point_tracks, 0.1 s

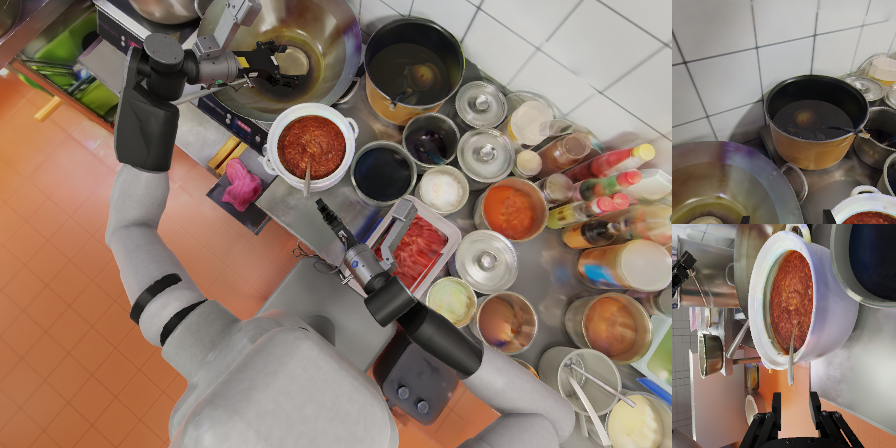R -25 -34 788, -48 -64 60, 39 46 80, 26. L -97 -336 770, 72 -30 63, 48 87 -13, 70. Camera 1187, 0 -16 -99
0: (353.0, 245.8, 0.716)
1: (320.0, 202.8, 0.770)
2: (328.9, 213.4, 0.807)
10: (239.2, 64.8, 0.695)
11: (299.7, 81.1, 0.764)
12: (279.9, 46.2, 0.776)

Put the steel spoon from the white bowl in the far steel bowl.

0: (351.0, 244.7, 0.715)
1: (318.0, 201.3, 0.768)
2: (326.8, 212.3, 0.806)
